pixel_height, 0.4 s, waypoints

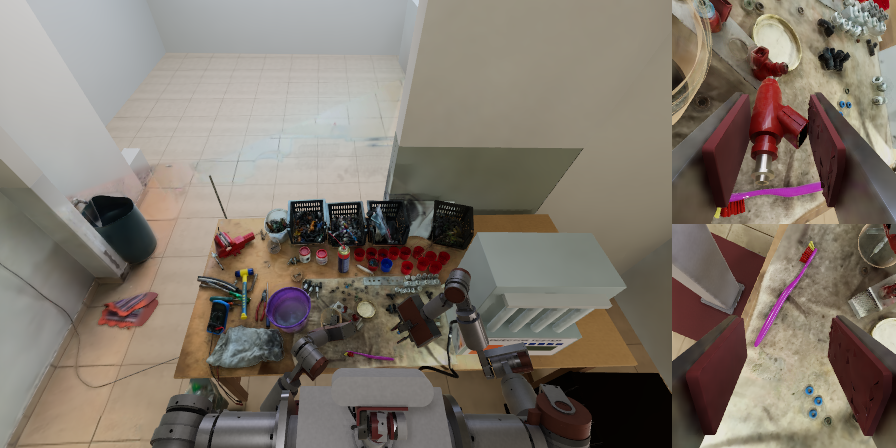R 233 1123 421, -45 89 -9, -38 -10 92, 40. L 58 1201 486, 54 67 51, 81 -58 -8, 28. Camera 1323, 1 77 64, 100 -1 0

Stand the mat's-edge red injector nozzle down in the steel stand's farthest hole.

R398335198500500500499 L341301166436496498472
